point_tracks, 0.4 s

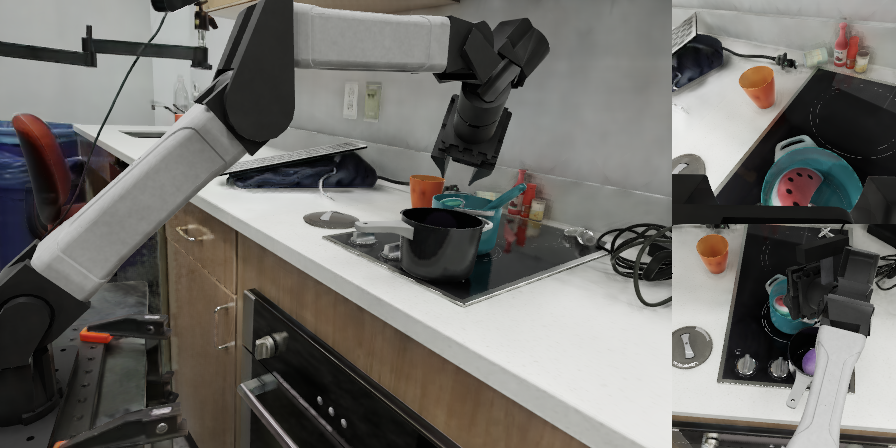R 193 -76 705, 16 25 96, 92 32 -23, 40. Camera 234, 7 -96 -28
0: (467.2, 144.3, 0.590)
1: (439.4, 170.8, 0.712)
2: (476.3, 181.8, 0.698)

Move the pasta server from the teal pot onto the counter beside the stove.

0: (467.2, 156.0, 0.598)
1: (438.9, 182.0, 0.719)
2: (475.0, 193.7, 0.705)
